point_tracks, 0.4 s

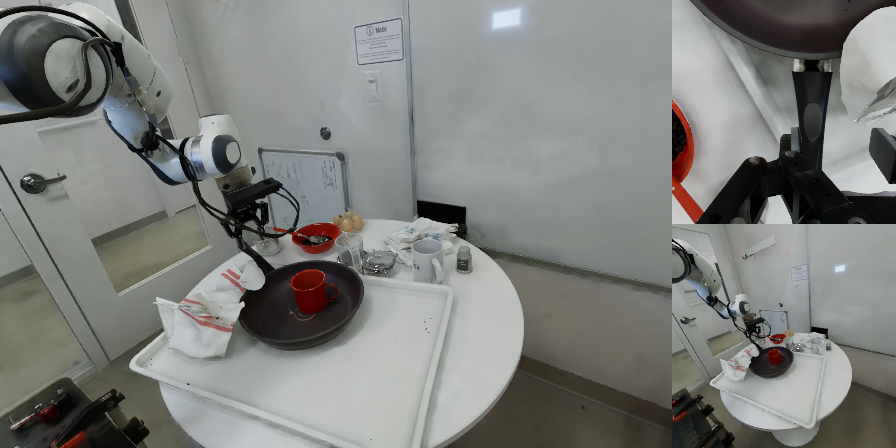R -232 47 981, 17 89 43, -78 39 -49, 55. Camera 584, -15 -89 -43
0: (240.3, 201.4, 0.930)
1: (264.5, 235.4, 1.000)
2: (240.5, 246.5, 0.963)

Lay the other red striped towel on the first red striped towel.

0: (244.4, 201.2, 0.942)
1: (267.2, 235.4, 1.012)
2: (243.0, 245.5, 0.976)
